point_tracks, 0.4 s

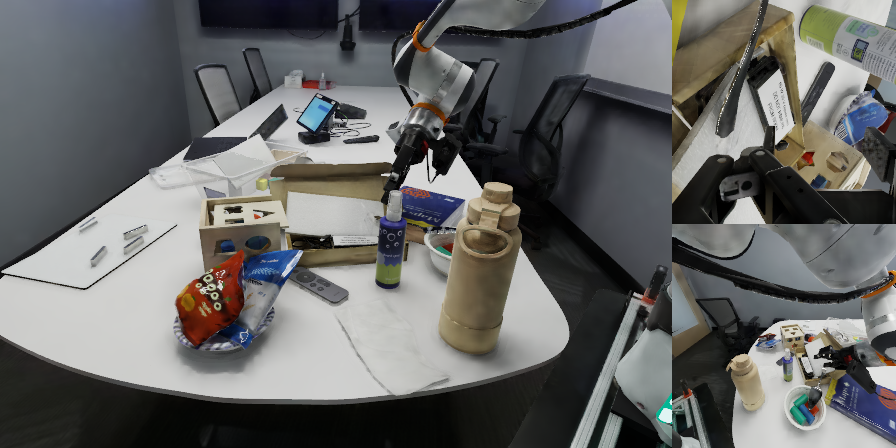R 114 -63 877, -45 84 -31, -1 -35 -94, 66. Camera 448, 2 -90 -43
0: (408.9, 153.3, 0.914)
1: (385.2, 203.3, 0.917)
2: (389.6, 187.2, 0.837)

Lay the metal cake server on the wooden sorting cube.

0: (415.0, 143.0, 0.868)
1: (400.2, 197.2, 0.896)
2: (397.3, 193.6, 0.843)
